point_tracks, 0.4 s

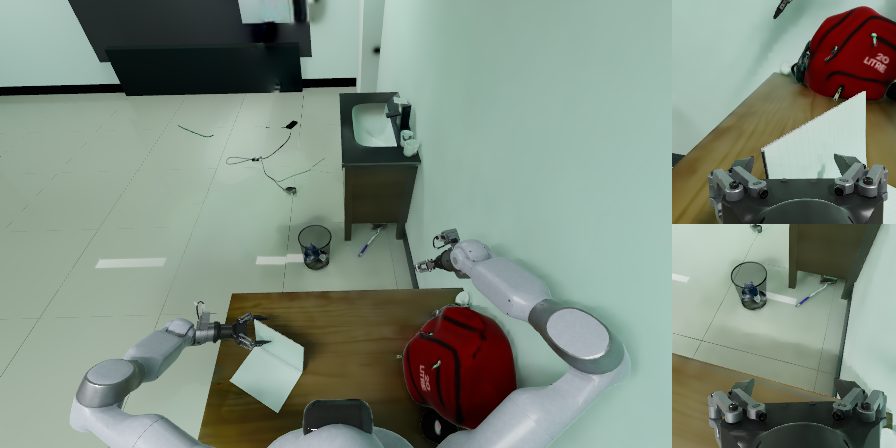R 329 149 1178, -14 20 97, 96 -23 18, 90. L -242 383 1167, 93 9 36, 22 66 -72, 90. Camera 1208, -2 -69 -72
0: (441.3, 262.2, 1.062)
1: (412.6, 268.7, 1.168)
2: (439.9, 261.2, 1.188)
10: (234.4, 331.1, 1.123)
11: (270.2, 344.1, 1.127)
12: (268.0, 316.8, 1.206)

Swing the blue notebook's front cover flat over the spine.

10: (238.5, 328.4, 1.150)
11: (273.4, 340.7, 1.146)
12: (271.4, 315.7, 1.232)
